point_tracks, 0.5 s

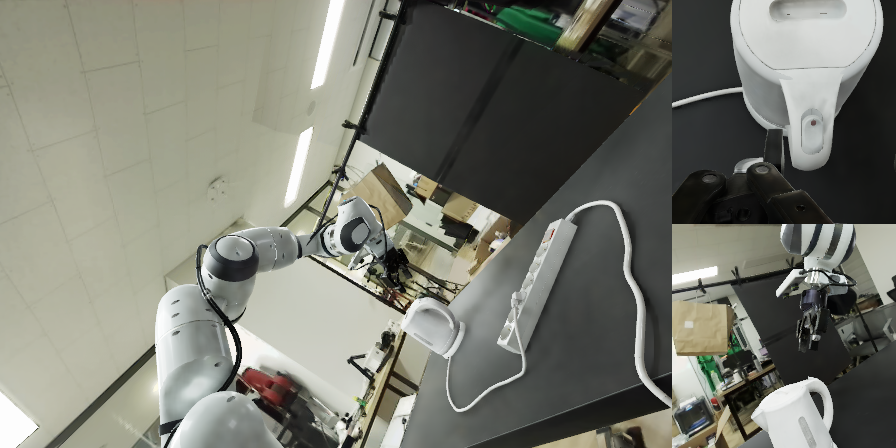R 231 196 1110, 56 78 29, 46 -58 67, 62. Camera 345, -86 -48 17
0: (387.1, 256.1, 1.075)
1: (401.8, 292.2, 1.082)
2: (409.7, 274.9, 1.137)

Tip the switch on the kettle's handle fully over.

0: (384.3, 256.1, 1.072)
1: (400.6, 292.1, 1.074)
2: (408.8, 274.7, 1.129)
